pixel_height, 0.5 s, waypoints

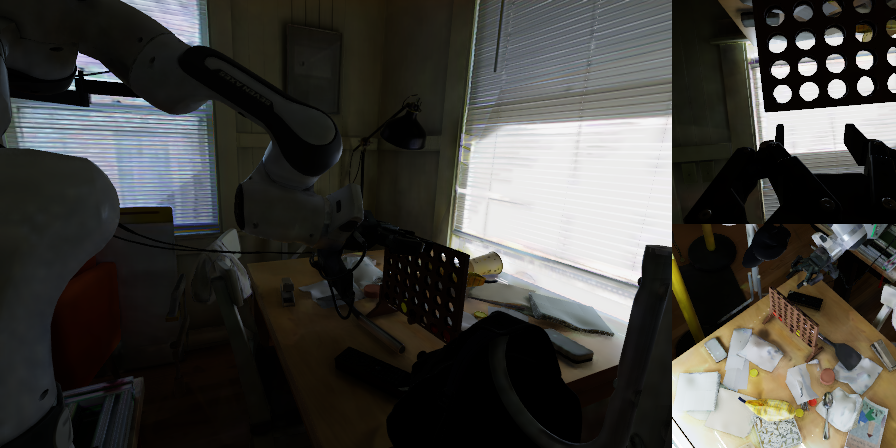R 164 167 615, 91 24 35, -34 -8 94, 60. Camera 431, 0 22 98, 100 -2 0

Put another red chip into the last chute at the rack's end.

R402244258498505524510
